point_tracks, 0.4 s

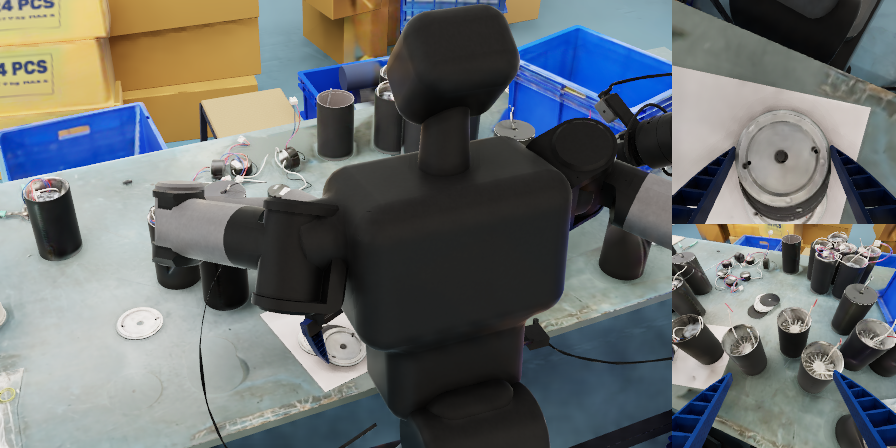R 452 -112 1573, -57 12 81, 73 -39 56, 102. L 12 229 1600, 21 90 38, -69 42 -59, 94. Camera 1163, 0 -80 -60
0: (630.5, 152.1, 1.476)
1: (557.3, 176.1, 1.539)
2: (593.9, 153.2, 1.608)
10: (328.6, 289.0, 1.554)
11: (321.5, 358.7, 1.566)
12: (362.1, 328.8, 1.634)

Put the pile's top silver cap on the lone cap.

10: (323.8, 280.4, 1.535)
11: (321.3, 350.0, 1.548)
12: (357.2, 321.8, 1.611)
